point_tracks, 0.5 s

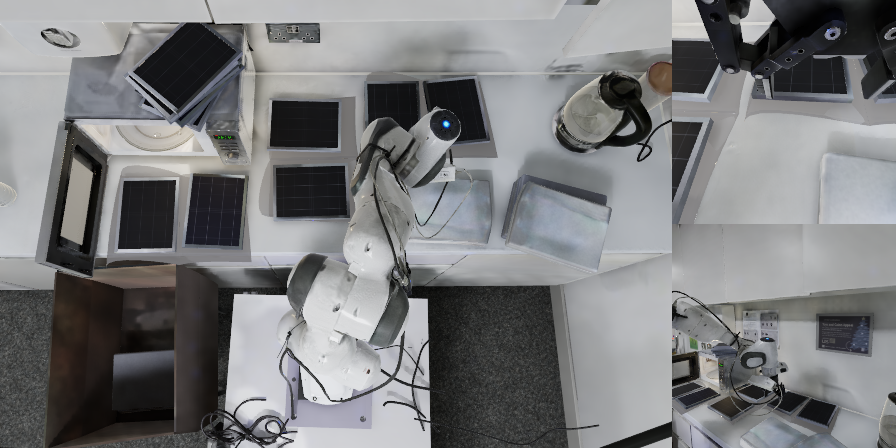R 193 -192 1394, -11 5 99, 99 -8 11, 88. Camera 1410, 2 -25 -97
0: (417.4, 145.9, 1.275)
1: (386.7, 156.0, 1.388)
2: (424.6, 153.4, 1.400)

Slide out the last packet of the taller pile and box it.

0: (461.4, 159.3, 1.274)
1: (431.0, 163.6, 1.394)
2: (469.7, 165.3, 1.395)
